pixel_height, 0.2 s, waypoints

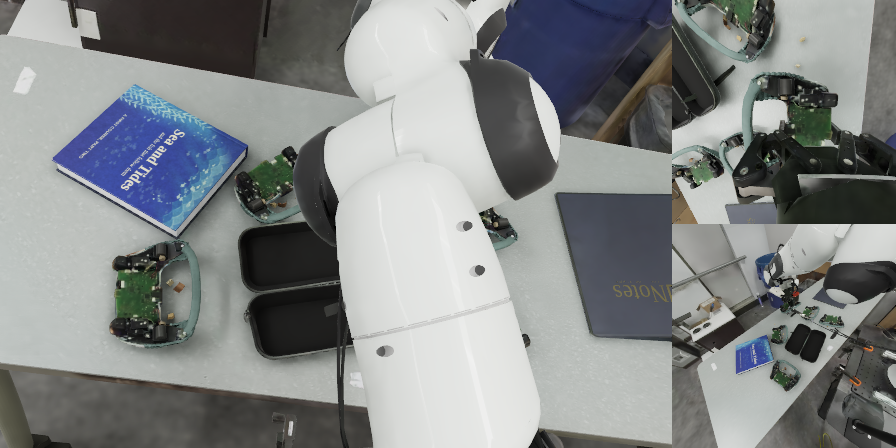R 286 807 744, -6 100 -5, 17 6 98, 68. Camera 888, 15 82 55, 98 -18 0

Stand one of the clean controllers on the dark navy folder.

R430142084500488500460
